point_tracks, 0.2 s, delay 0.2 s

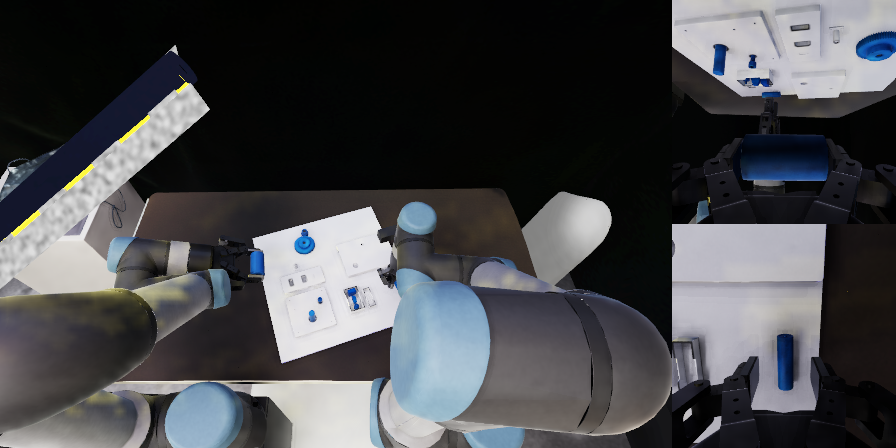R 170 151 976, 1 57 82, 95 -26 17, 41. L -188 99 870, 90 13 41, -14 -81 57, 58. Camera 934, -1 -57 -82
0: (406.0, 258.4, 0.878)
1: (389.0, 283.8, 0.971)
2: (409.9, 277.2, 0.981)
10: (204.3, 261.1, 0.821)
11: (256.8, 251.5, 0.892)
12: (257.5, 279.9, 0.848)

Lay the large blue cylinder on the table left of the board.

0: (406.4, 259.1, 0.878)
1: (389.6, 284.5, 0.971)
2: (410.5, 277.9, 0.981)
10: (204.6, 260.4, 0.823)
11: (257.0, 258.3, 0.884)
12: (257.3, 272.0, 0.863)
